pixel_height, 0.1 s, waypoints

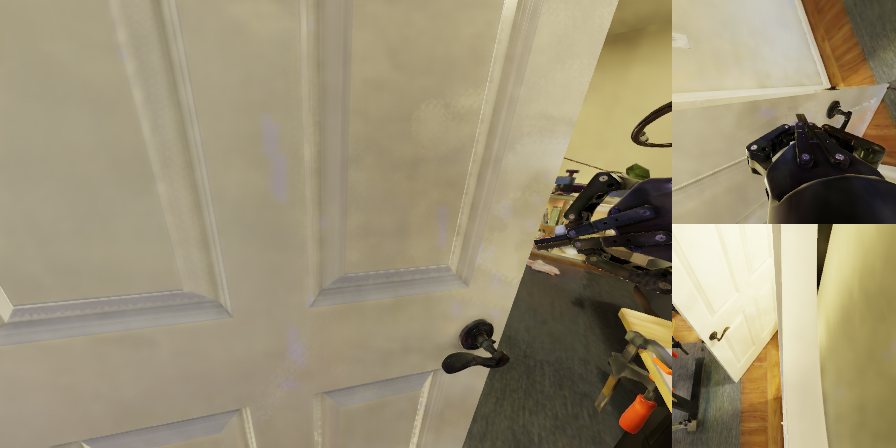R 288 111 254, -23 58 78, 17 81 -56, 2. Camera 421, 0 32 95, 100 -1 0

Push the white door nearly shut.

R512229318500501501499
